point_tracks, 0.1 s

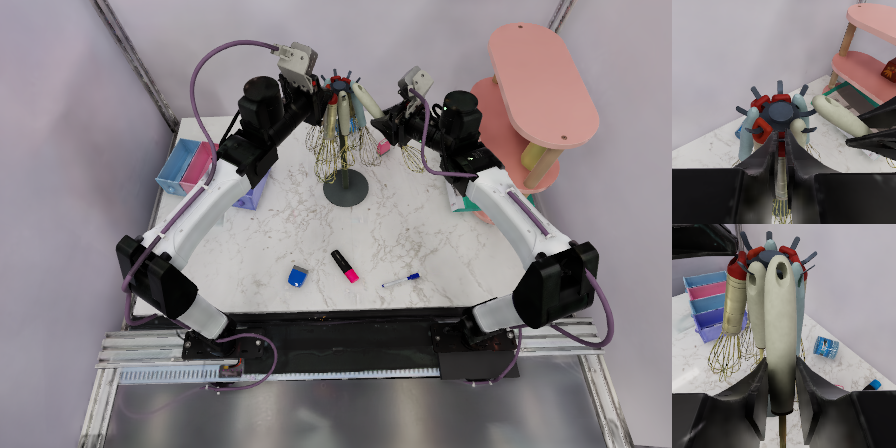R 94 -231 801, -75 -53 39, 64 -73 26, 23. L -19 -274 762, 56 -72 40, 83 46 -32, 6. Camera 956, -3 -48 -88
0: (426.5, 141.9, 0.754)
1: (373.4, 124.2, 0.796)
2: (385.5, 111.2, 0.807)
10: (291.2, 127.3, 0.713)
11: (331.9, 93.6, 0.757)
12: (321.5, 89.2, 0.766)

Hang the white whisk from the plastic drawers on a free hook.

0: (424.5, 141.9, 0.757)
1: (374.7, 121.4, 0.802)
2: (380.2, 115.4, 0.807)
10: (291.2, 127.3, 0.713)
11: (331.2, 93.3, 0.758)
12: (322.1, 89.5, 0.765)
